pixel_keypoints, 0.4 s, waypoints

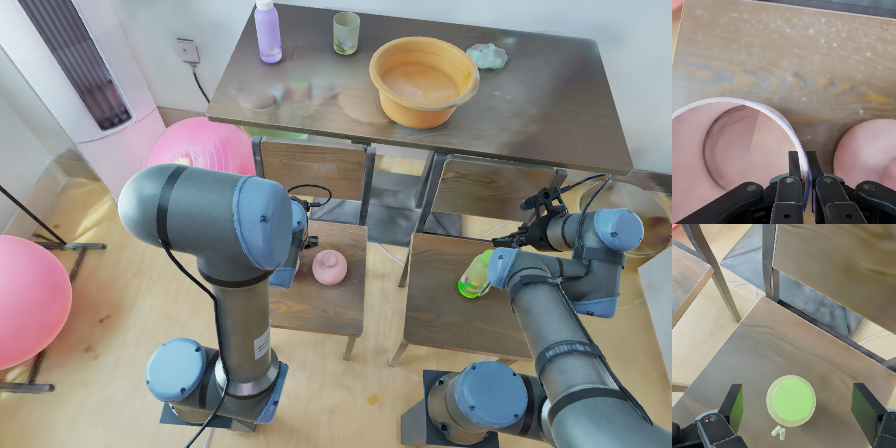R 422 31 1003, -23 7 97, 91 -35 24, 74. L -115 70 1206, -4 28 96, 100 -2 4, 7. Camera 1180, 3 -52 -85

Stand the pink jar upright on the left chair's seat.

R706516500654530499687508501 L459518496471533497452534496
